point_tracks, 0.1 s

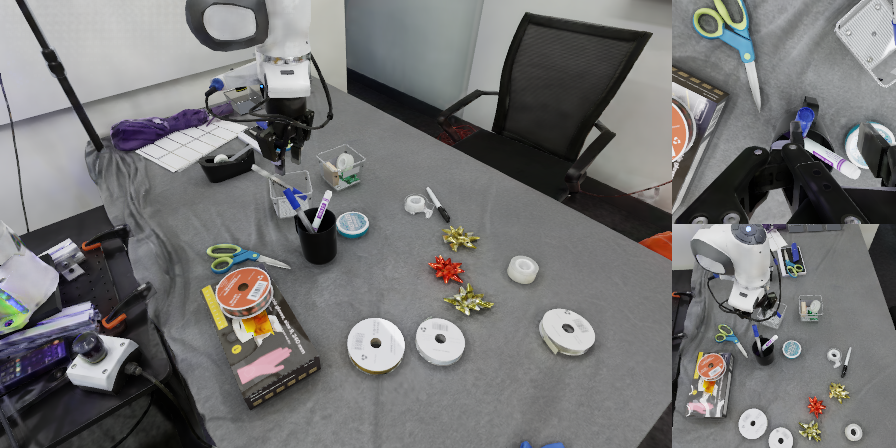R -95 -120 743, -6 74 68, 56 -53 63, 46. Camera 618, -5 -74 -67
0: (286.0, 106.3, 0.662)
1: (276.9, 171.0, 0.722)
2: (298.4, 156.5, 0.764)

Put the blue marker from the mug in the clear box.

0: (282.3, 128.1, 0.663)
1: (278.1, 191.0, 0.725)
2: (302.4, 175.6, 0.761)
